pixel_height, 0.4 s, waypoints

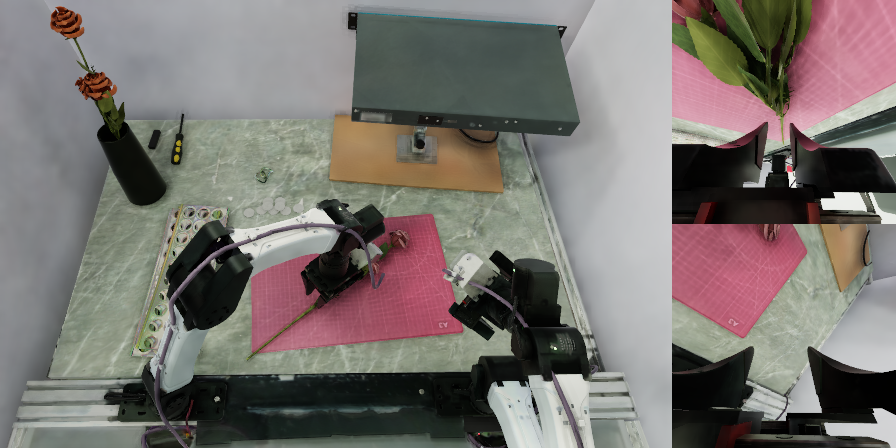R 307 812 339, -16 70 70, 59 -49 64, 86. L -25 906 372, -5 100 -3, 64 0 -77, 33. Camera 949, 1 85 52, 100 -1 0

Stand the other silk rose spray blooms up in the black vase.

R490294137 L322297028503499497501
